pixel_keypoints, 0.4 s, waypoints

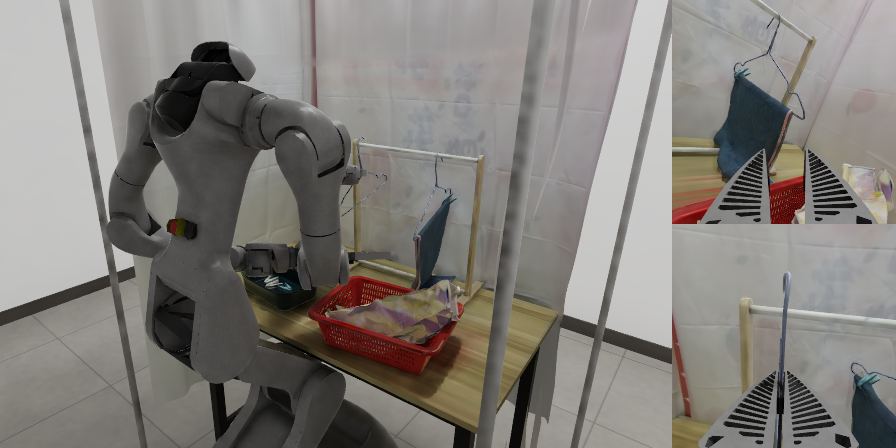R 87 -163 1503, 50 -9 86, 87 9 -49, 5. L 122 86 1290, 93 1 36, 36 -5 -93, 48. Camera 734, 0 -94 -34

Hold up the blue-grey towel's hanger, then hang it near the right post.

R511422503527423502531423505 L504548500551547497538547503
